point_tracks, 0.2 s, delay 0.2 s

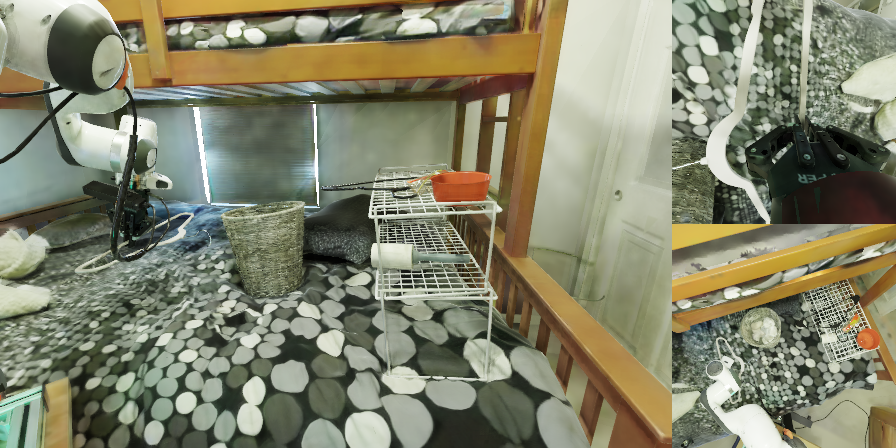R -582 52 927, -26 92 28, -96 -28 5, 12. Camera 528, -1 -95 -30
0: (133.1, 202.2, 0.894)
1: (134.6, 244.0, 0.926)
2: (124.1, 240.7, 0.928)

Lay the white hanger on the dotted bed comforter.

0: (139.4, 236.5, 0.942)
1: (138.5, 274.7, 0.974)
2: (132.2, 272.7, 0.975)
